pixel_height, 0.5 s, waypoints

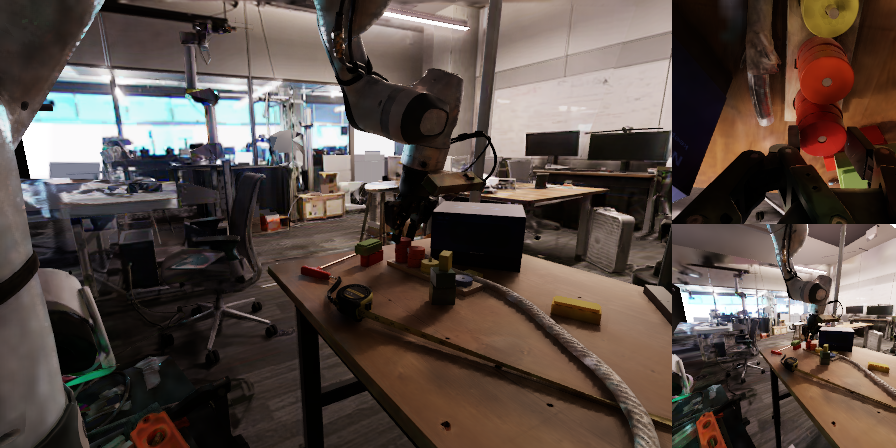R 150 199 748, -15 96 23, -84 0 -54, 35. Camera 269, 0 22 98, 100 2 0

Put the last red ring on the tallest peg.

R404238068500500500513
